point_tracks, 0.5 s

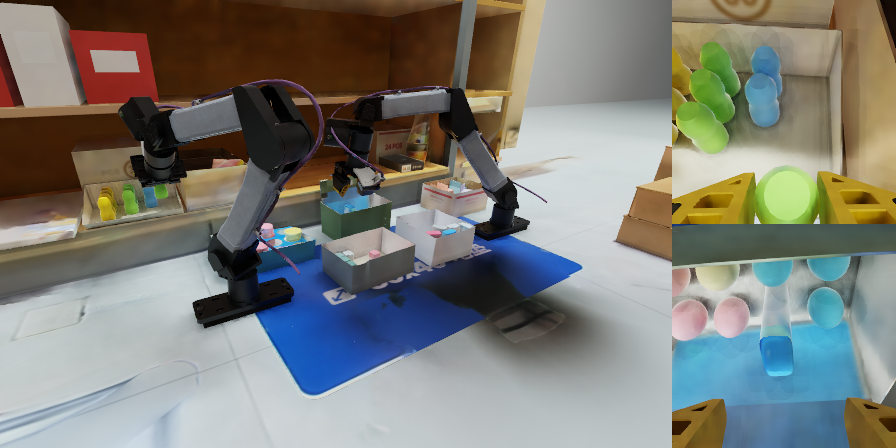R 44 -94 1018, -14 81 57, -87 17 -46, 53. L -428 -105 838, -45 26 85, 83 -22 51, 25. Camera 449, 0 -92 -39
0: (358.3, 154.1, 0.950)
1: (361.5, 190.3, 1.035)
2: (340.3, 193.5, 1.001)
10: (159.5, 159.9, 0.736)
11: (168.7, 179.2, 0.849)
12: (148.4, 182.1, 0.827)

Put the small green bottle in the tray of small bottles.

0: (358.3, 157.0, 0.951)
1: (362.3, 192.3, 1.038)
2: (341.4, 196.4, 1.005)
10: (155.5, 161.3, 0.761)
11: (156.1, 179.1, 0.868)
12: (137.8, 182.6, 0.841)
